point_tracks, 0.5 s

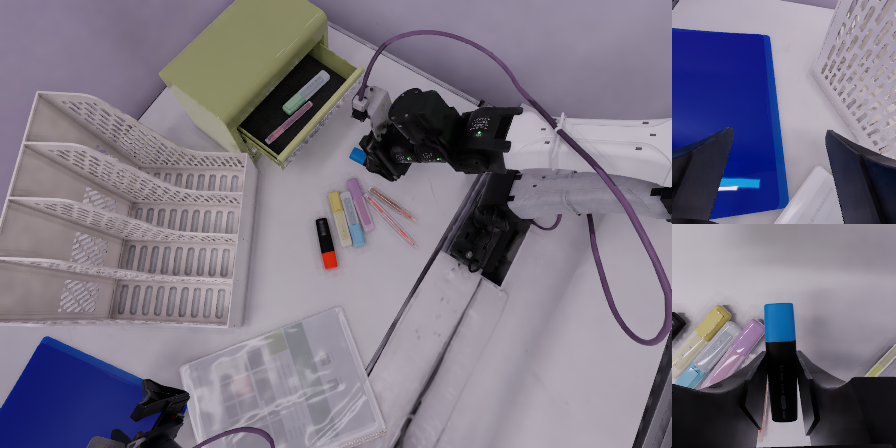R 73 -124 712, -62 -12 78, 50 -82 27, 26. L -331 301 586, -84 -43 32, 49 -87 10, 87. Camera 736, -1 -25 -97
0: (422.8, 159.6, 0.619)
1: (367.8, 169.9, 0.706)
2: (379.0, 151.7, 0.719)
10: (183.4, 458.5, 0.548)
11: (148.5, 380.6, 0.592)
12: (112.7, 441.5, 0.581)

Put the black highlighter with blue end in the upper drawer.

0: (448.4, 138.4, 0.547)
1: (390.4, 180.1, 0.624)
2: (389.3, 170.5, 0.633)
10: (183.3, 458.5, 0.548)
11: (148.4, 380.5, 0.591)
12: (112.5, 441.5, 0.581)
